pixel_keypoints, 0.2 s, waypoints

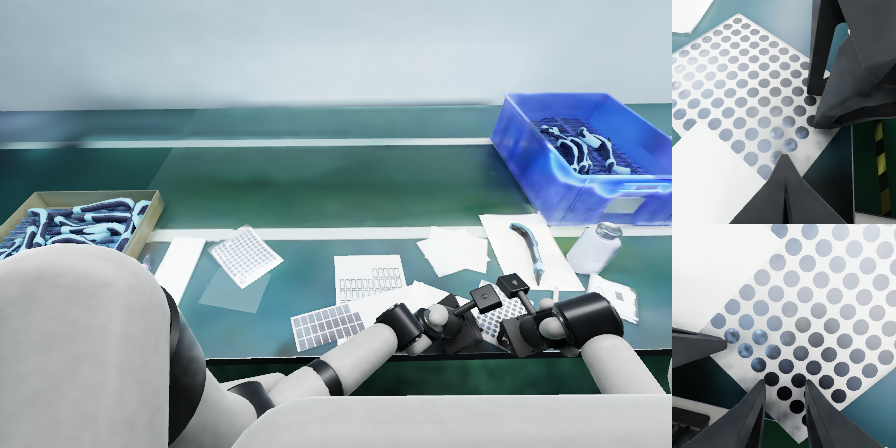R 348 234 675, -9 45 89, 97 -18 19, 25. L 295 221 691, 81 31 50, 17 69 -70, 0. Base. Camera 653, -1 -72 -70

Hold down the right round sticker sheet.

R708658500661674501678668499 L602645501641666503636653503 B500500500
